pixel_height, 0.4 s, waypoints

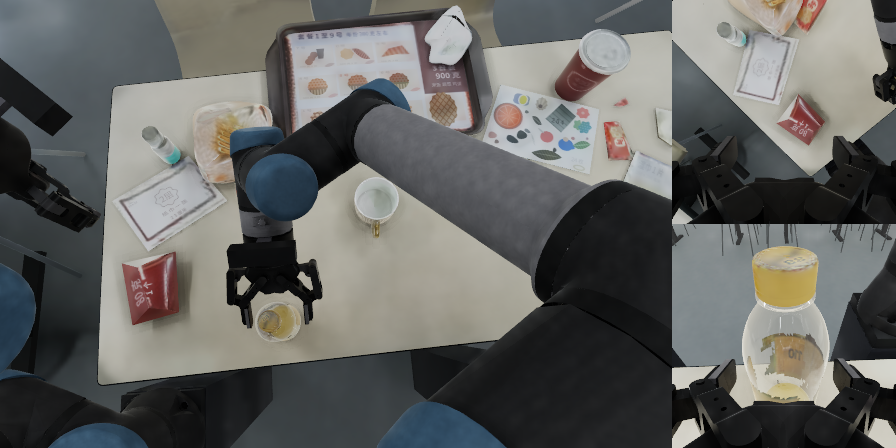R -99 708 8, 6 53 -85, -100 0 -7, 85. L -327 484 150, -2 100 -1, 79 1 -61, 85. Camera 802, -1 97 23, 100 1 0

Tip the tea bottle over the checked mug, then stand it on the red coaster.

R279326090500500500442 L063195318
